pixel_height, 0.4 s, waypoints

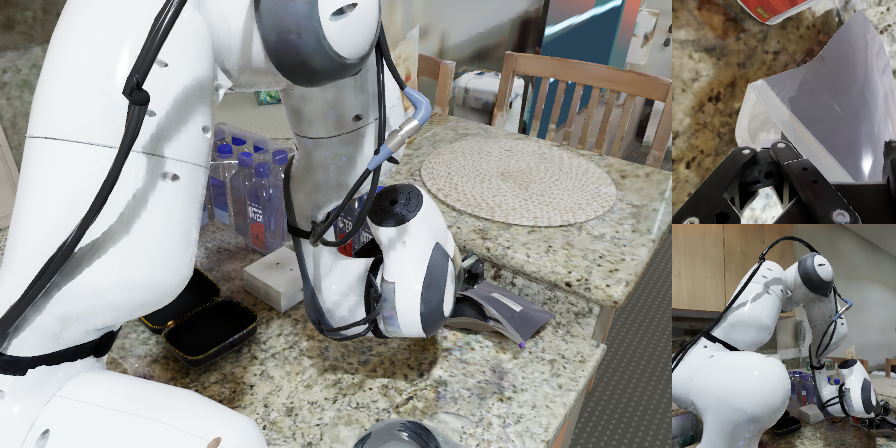R 196 617 752, 37 82 44, 77 -54 34, 51. Camera 659, 0 52 85, 100 0 0

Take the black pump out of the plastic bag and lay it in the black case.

R456311024500502499460
